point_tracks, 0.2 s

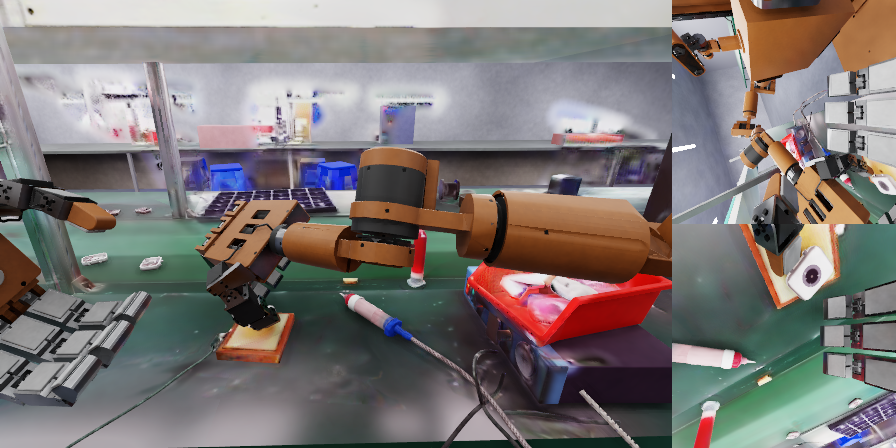R -111 137 545, 46 79 41, -2 46 -89, 61, tips -133 -49 135, -163 -119 133, -138 -146 130, -115 -172 117. L -237 34 318, 94 -26 -22, 22 95 -19, 68, tips -131 54 134, -162 133 129, -136 159 128, -111 184 116. Base. Camera 364, 0 -94 -35
0: (228.9, 251.3, 0.496)
1: (275.2, 289.2, 0.580)
2: (265.8, 322.0, 0.509)
3: (-0.133, -0.049, 0.135)
4: (-0.163, -0.119, 0.133)
5: (-0.138, -0.146, 0.130)
6: (-0.115, -0.172, 0.117)
10: (10.9, 285.4, 0.344)
11: (101.2, 303.0, 0.310)
12: (94.1, 216.2, 0.327)
13: (-0.131, 0.054, 0.134)
14: (-0.162, 0.133, 0.129)
15: (-0.136, 0.159, 0.128)
16: (-0.111, 0.184, 0.116)
base: (0.000, 0.000, 0.000)

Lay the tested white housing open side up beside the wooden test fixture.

0: (227.9, 254.7, 0.497)
1: (274.3, 292.6, 0.581)
2: (264.9, 325.2, 0.509)
4: (-0.164, -0.119, 0.133)
5: (-0.139, -0.146, 0.130)
10: (10.9, 285.4, 0.344)
11: (101.0, 302.8, 0.310)
12: (94.2, 216.5, 0.327)
14: (-0.163, 0.133, 0.129)
15: (-0.137, 0.160, 0.128)
base: (0.000, 0.000, 0.001)
